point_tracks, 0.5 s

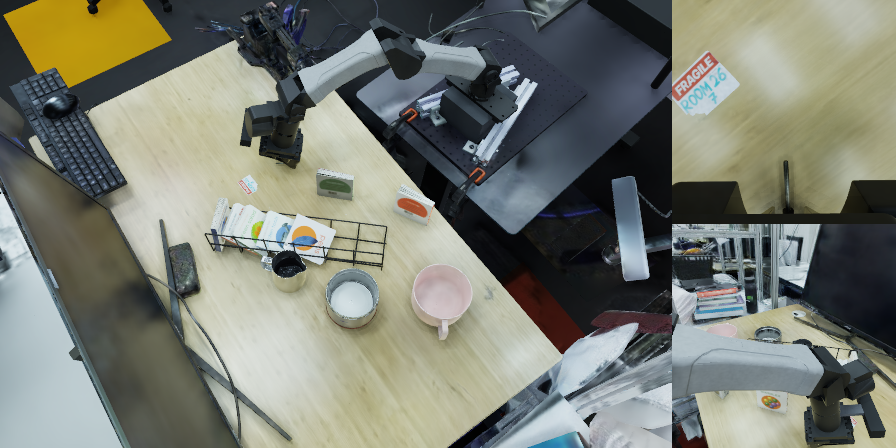R -106 -160 1461, -24 42 87, 6 -89 45, 25. Camera 1245, 0 -45 -89
0: (303.0, 134.8, 1.356)
1: (293.4, 168.6, 1.451)
2: (294.9, 153.9, 1.471)

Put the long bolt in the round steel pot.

0: (303.3, 134.7, 1.354)
1: (293.7, 164.5, 1.454)
2: (294.4, 157.8, 1.463)
